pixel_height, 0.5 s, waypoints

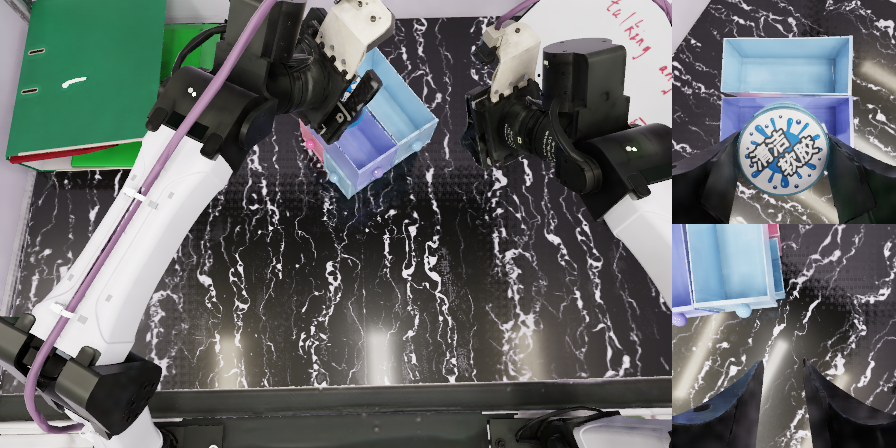R 191 564 294, -36 70 62, 87 1 49, 30. L 6 517 327, 62 59 52, 60 8 -80, 62. Camera 762, -1 96 27, 100 1 0

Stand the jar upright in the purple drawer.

R475132198500500500501 L345110186488500506459
